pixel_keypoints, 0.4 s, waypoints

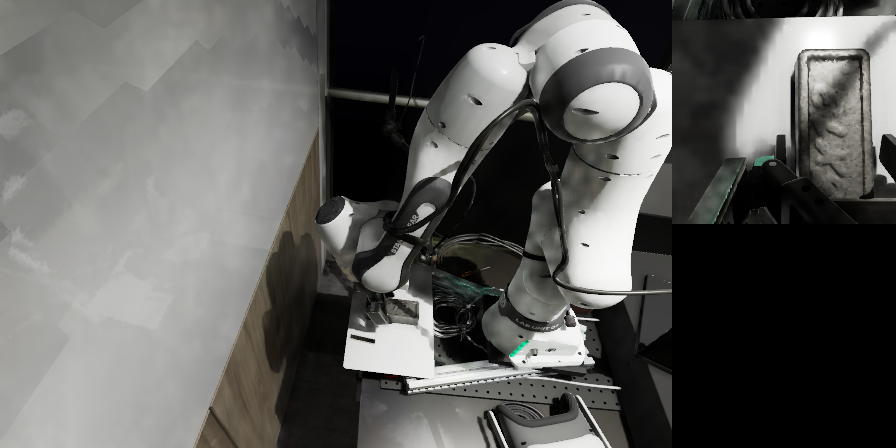R 129 203 968, 41 66 63, -16 73 -67, 70. Camera 936, 0 -67 -75

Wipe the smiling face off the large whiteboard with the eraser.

R535583497554603496552648501
